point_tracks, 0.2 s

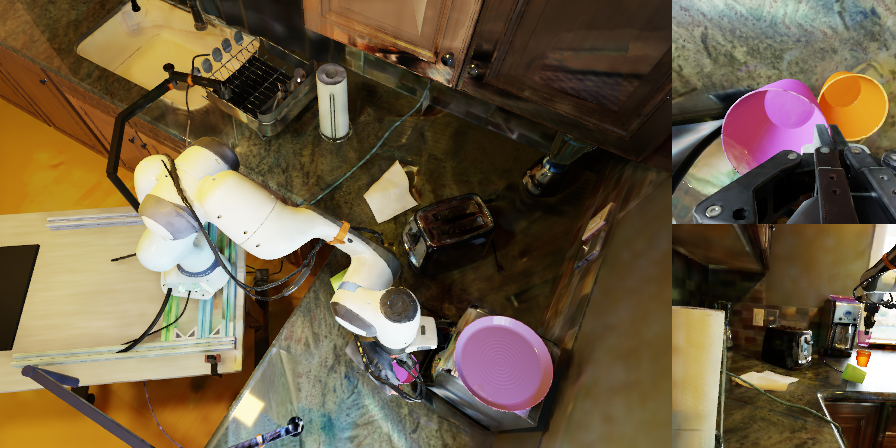R 140 330 1071, 8 53 84, -69 -58 43, 5. Camera 1287, -1 -46 -89
0: (394.1, 342.0, 0.970)
1: (396.0, 360.2, 1.066)
2: (388.7, 353.1, 1.077)

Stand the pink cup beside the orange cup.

0: (385.9, 361.6, 0.954)
1: (389.5, 377.6, 1.050)
2: (383.1, 372.0, 1.058)
